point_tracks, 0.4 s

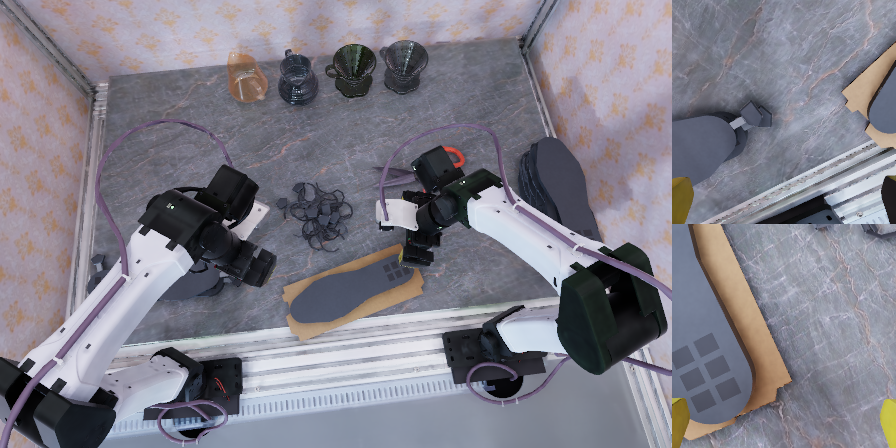R 142 23 839, -35 32 88, 7 -93 37, 92. L -177 62 734, 4 26 96, 90 41 -15, 92. Camera 878, -2 -33 -94
0: (437.9, 214.9, 0.733)
1: (404.3, 260.8, 0.818)
2: (404.8, 210.3, 0.859)
10: (217.0, 243.6, 0.619)
11: (265.3, 271.2, 0.726)
12: (212.0, 245.2, 0.743)

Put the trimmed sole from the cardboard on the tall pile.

0: (423.2, 225.1, 0.720)
1: (402.2, 273.1, 0.809)
2: (396.7, 220.7, 0.850)
10: (175.0, 241.4, 0.602)
11: (231.6, 266.0, 0.712)
12: (173.0, 246.7, 0.723)
